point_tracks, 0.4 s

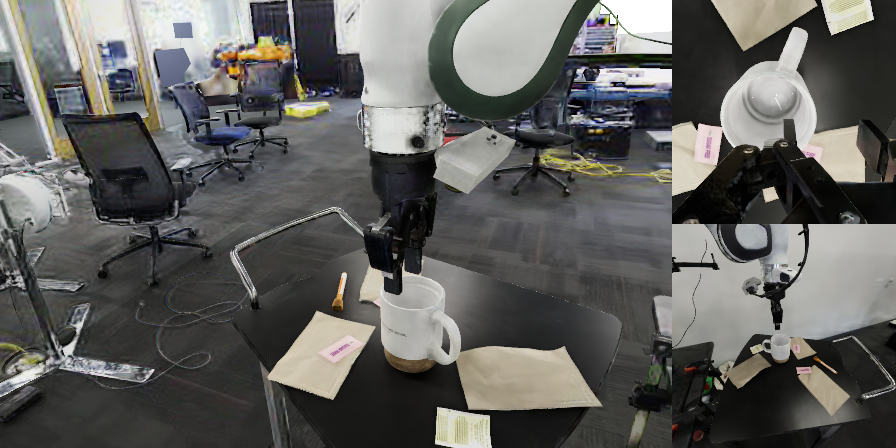R 85 65 576, 7 91 42, -56 38 -73, 50. Camera 470, -6 -91 -42
0: (402.6, 185.7, 0.526)
1: (415.7, 263.1, 0.602)
2: (390.4, 288.9, 0.551)

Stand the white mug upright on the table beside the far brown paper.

0: (399.7, 194.1, 0.528)
1: (412.8, 270.3, 0.604)
2: (386.2, 296.6, 0.552)
